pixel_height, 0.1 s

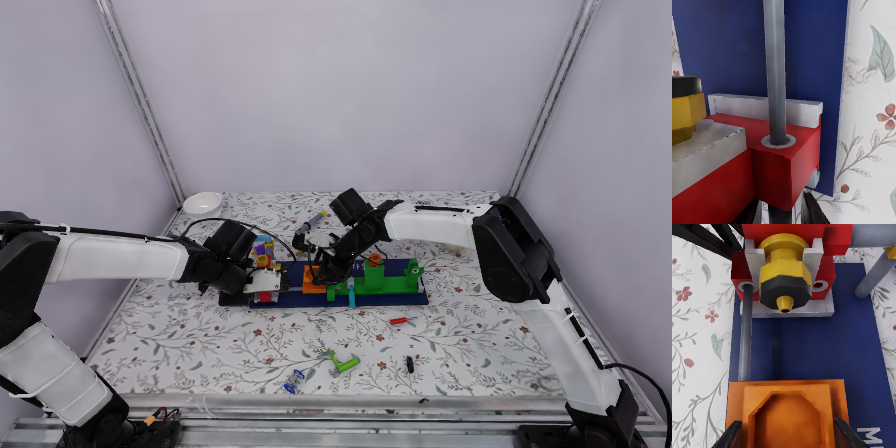R -56 590 520, -67 74 0, -1 -1 100, 50. L -209 606 484, 15 88 45, -2 45 -89, 23. Camera 660, -1 64 77, 100 2 0

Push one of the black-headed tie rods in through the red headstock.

R317273071500500500458 L250291051499496501500
